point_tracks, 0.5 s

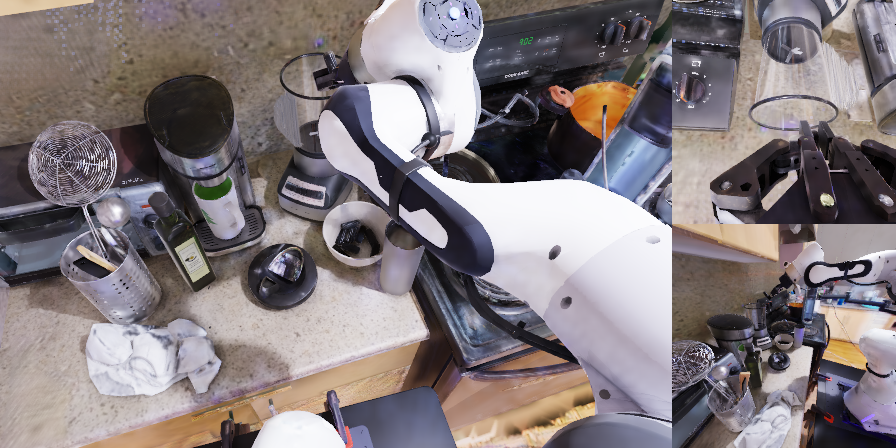R 4 -244 732, -31 -13 94, -91 33 -25, 14. Camera 832, 0 -60 -80
0: (364.6, 65.6, 0.619)
1: (347.6, 78.2, 0.736)
2: (329.4, 83.1, 0.728)

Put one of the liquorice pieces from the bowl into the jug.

0: (348.0, 46.1, 0.675)
1: (327.8, 53.8, 0.786)
2: (317.9, 56.5, 0.780)
